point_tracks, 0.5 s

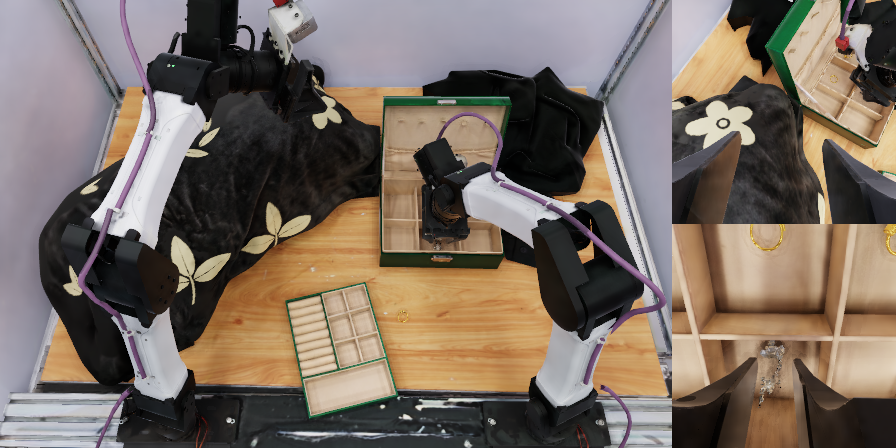R 203 22 1039, 5 16 99, 100 1 -6, 29. L -36 -211 834, 83 -15 53, 44 77 -46, 61. Camera 952, -3 -49 -87
0: (449.1, 225.9, 0.921)
1: (426.9, 235.4, 1.041)
2: (452.1, 235.5, 1.038)
10: (242.5, 91.3, 0.770)
11: (323.9, 107.3, 0.815)
12: (302.6, 73.8, 0.853)

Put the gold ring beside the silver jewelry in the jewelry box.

0: (448.6, 212.5, 0.835)
1: (424.1, 227.5, 0.954)
2: (451.7, 228.1, 0.951)
10: (242.5, 91.4, 0.770)
11: (323.9, 107.2, 0.815)
12: (302.7, 73.9, 0.853)
